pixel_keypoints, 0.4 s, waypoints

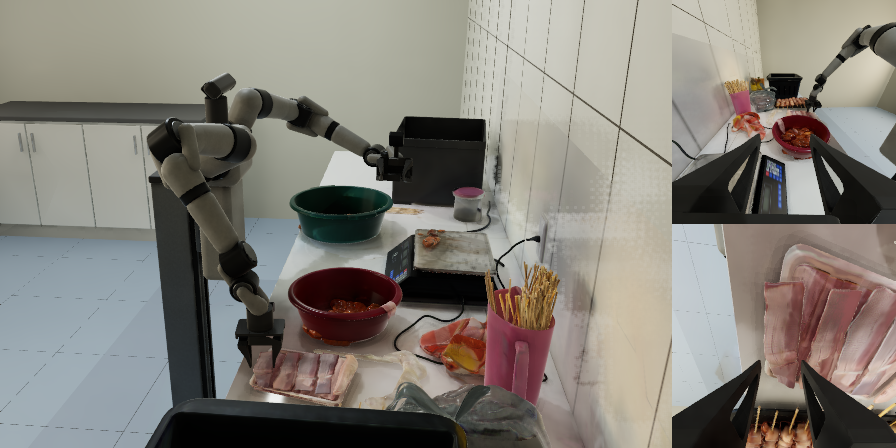R -163 304 1482, 0 93 36, 100 0 -1, 48. L 161 -138 1927, -18 34 -92, -98 -7 17, 59. Camera 847, 0 -94 -34

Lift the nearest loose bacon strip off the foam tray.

R424648506411718505444718506 L560412500541427500571430500
